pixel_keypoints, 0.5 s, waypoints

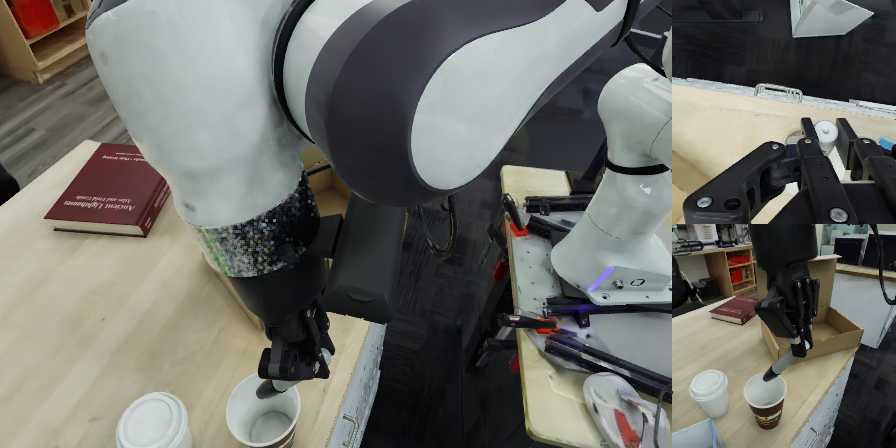R -16 131 429, 23 73 64, -21 68 -70, 20. Camera 640, 0 -69 -73

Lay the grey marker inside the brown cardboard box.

R486407885475503815475519857
